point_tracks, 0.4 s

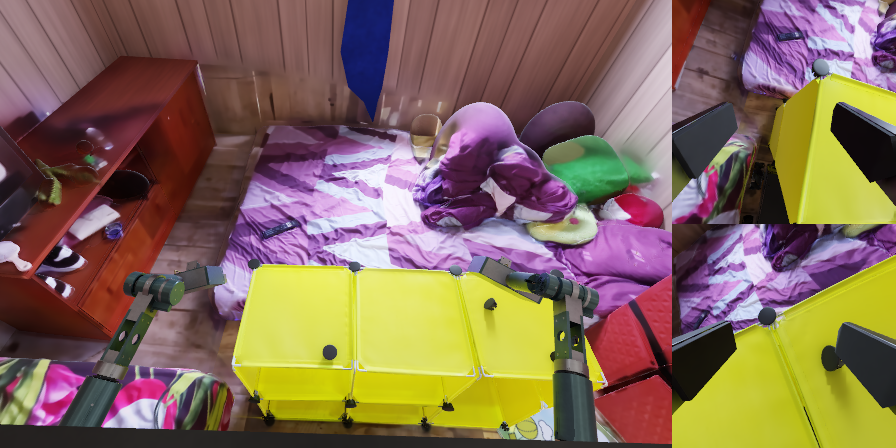R 416 143 888, 6 9 99, 88 46 -10, 77. L -347 160 875, 9 17 98, 97 -25 -4, 76. Base. Camera 878, 2 -66 -76
0: (506.2, 278.9, 0.768)
1: (469.9, 267.2, 0.892)
2: (502.4, 284.0, 0.883)
10: (184.8, 283.0, 0.757)
11: (225.8, 278.0, 0.873)
12: (192.3, 286.7, 0.877)
base: (0.000, 0.000, 0.000)

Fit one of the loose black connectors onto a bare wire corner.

0: (503.9, 274.3, 0.782)
1: (476.4, 268.9, 0.910)
2: (498.7, 296.7, 0.879)
10: (217.6, 288.0, 0.751)
11: (257.4, 290.2, 0.857)
12: (228.3, 308.5, 0.854)
